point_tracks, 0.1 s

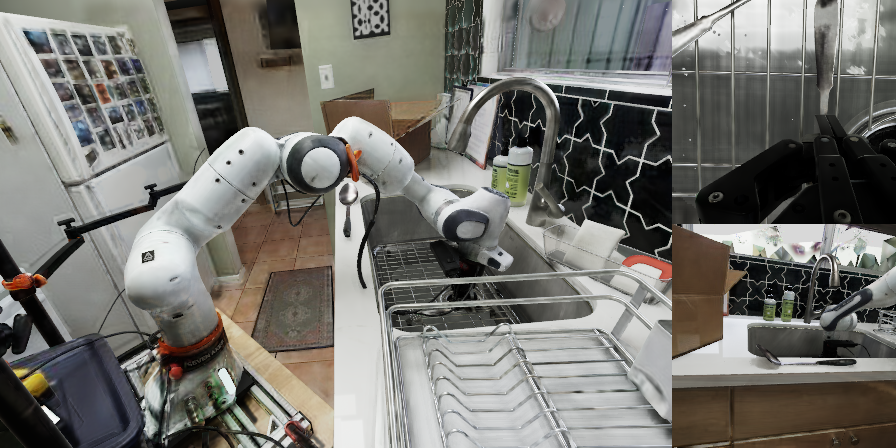R 339 231 936, -13 89 43, -2 -43 90, 4. Camera 707, -12 -89 -44
0: (468.4, 270.2, 0.885)
1: (457.0, 308.3, 0.925)
2: (454.1, 302.8, 0.947)

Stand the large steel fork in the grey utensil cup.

0: (467.9, 269.8, 0.885)
1: (456.4, 307.5, 0.927)
2: (453.9, 302.9, 0.945)
